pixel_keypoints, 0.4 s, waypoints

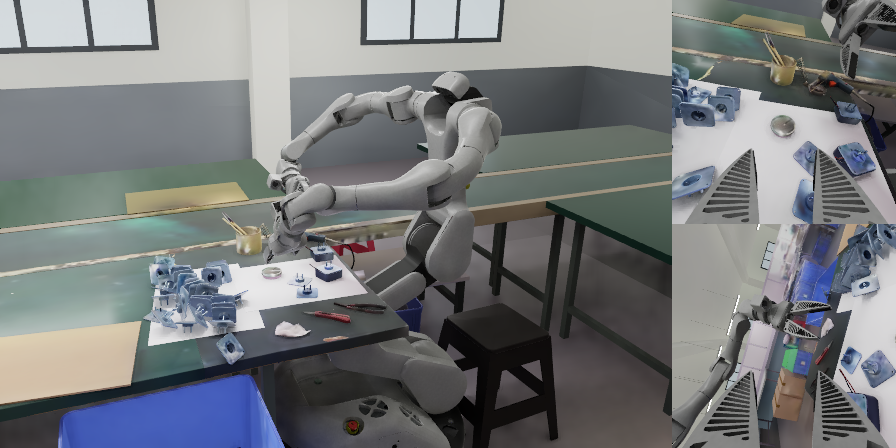R -104 -54 1932, 22 44 -87, -30 88 37, 80. L -164 94 1780, -21 38 90, 90 -28 33, 77. Camera 827, 0 -94 -34

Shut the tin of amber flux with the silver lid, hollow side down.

done
